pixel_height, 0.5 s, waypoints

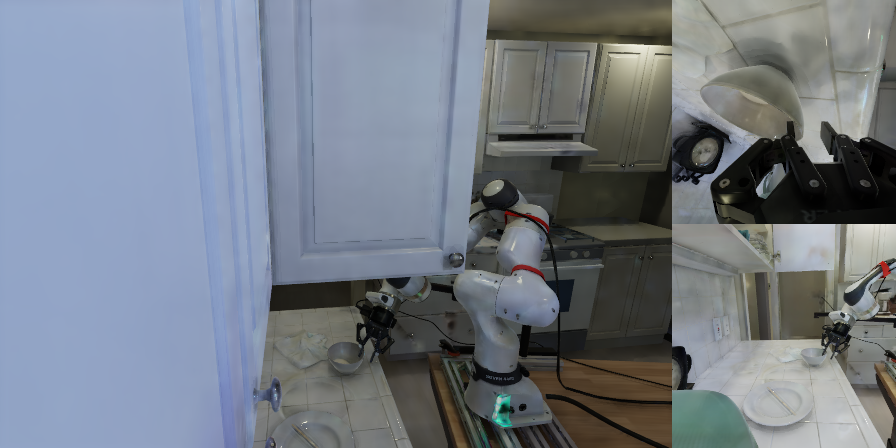R 98 715 1022, -43 67 -61, 90 35 -25, 37. Camera 770, 0 25 97, 100 0 0

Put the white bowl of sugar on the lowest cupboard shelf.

R363356057501501504499
